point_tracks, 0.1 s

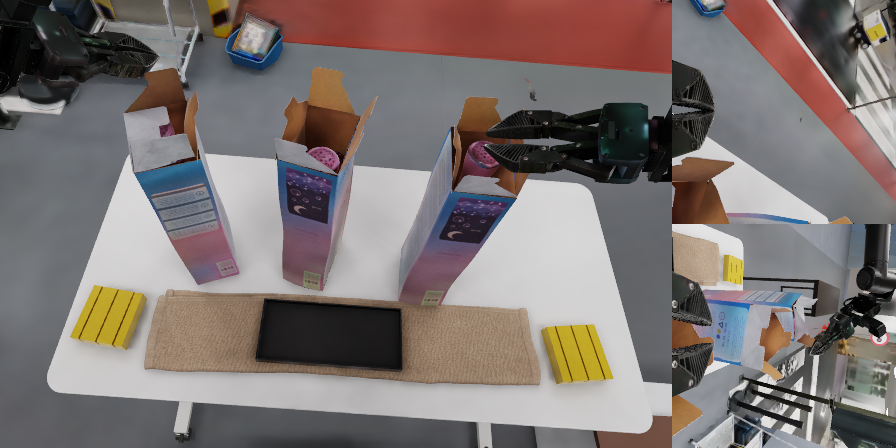R 204 -107 588, -93 -9 37, 24 -90 37, 17. L -282 -252 690, 55 -21 81, 54 83 -15, 0. Camera 937, 5 -50 -86
0: (599.5, 143.9, 0.544)
1: (492.3, 153.3, 0.581)
2: (495.4, 129.6, 0.594)
10: (69.3, 50.9, 0.594)
11: (153.5, 63.4, 0.689)
12: (147.2, 53.2, 0.692)

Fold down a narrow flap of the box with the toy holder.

0: (599.6, 144.0, 0.544)
1: (492.4, 153.5, 0.581)
2: (495.6, 129.3, 0.595)
10: (66.0, 55.5, 0.571)
11: (153.9, 67.8, 0.666)
12: (147.5, 57.2, 0.669)
